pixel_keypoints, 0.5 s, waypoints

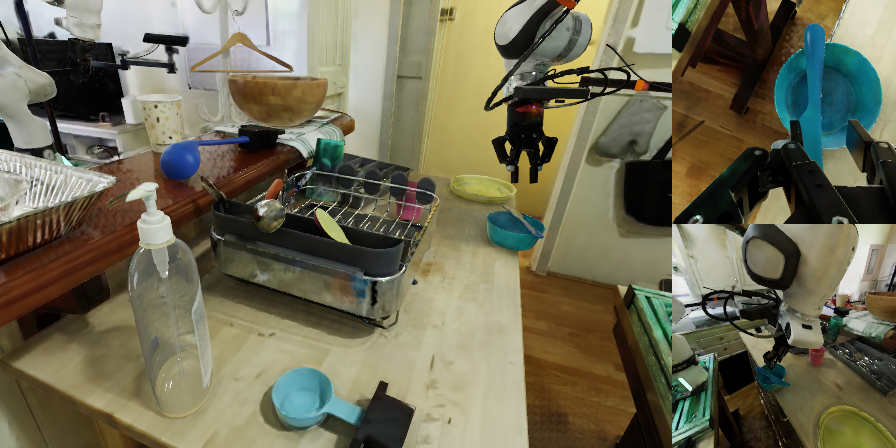R 414 -101 829, -1 100 0, -100 -1 -3, 35. Camera 396, 4 -90 -44

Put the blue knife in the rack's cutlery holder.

R687410497697491493674491495
